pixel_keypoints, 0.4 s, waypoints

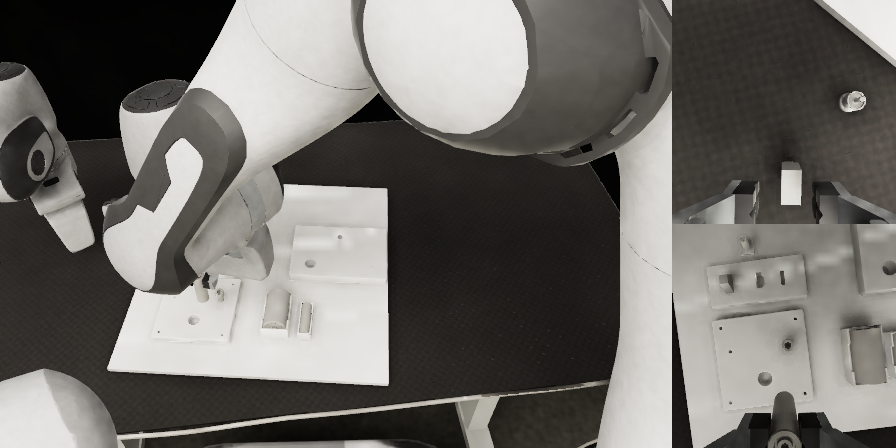R -180 71 773, -2 70 72, 98 14 -11, 16. L -421 6 934, 0 69 72, 59 59 -56, 30. Camera 726, 0 -69 -73

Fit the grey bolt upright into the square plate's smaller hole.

R334511538345598535359601536 L210418493242520492231490495
